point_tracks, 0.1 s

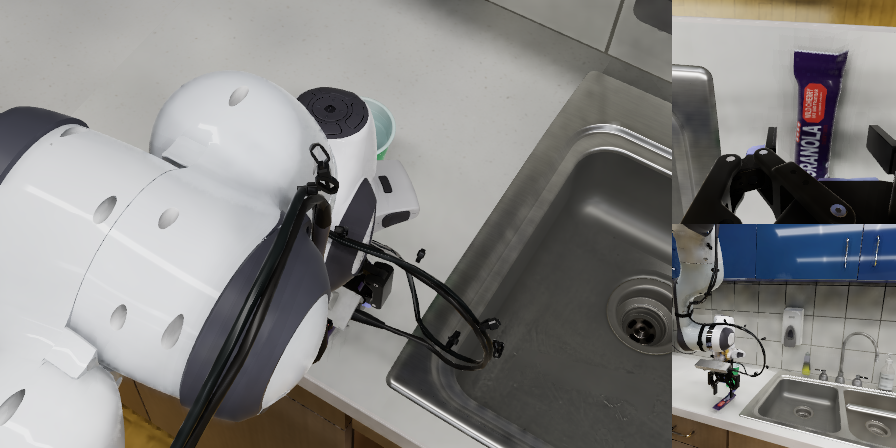R -6 79 1221, 0 52 85, -87 -42 25, 76. Camera 1127, 0 -52 -85
0: (330.8, 239.5, 1.119)
1: (367.5, 310.2, 1.209)
2: (295.5, 274.5, 1.233)

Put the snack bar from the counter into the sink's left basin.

0: (332.4, 250.2, 1.146)
1: (367.8, 319.6, 1.236)
2: (298.9, 283.2, 1.261)
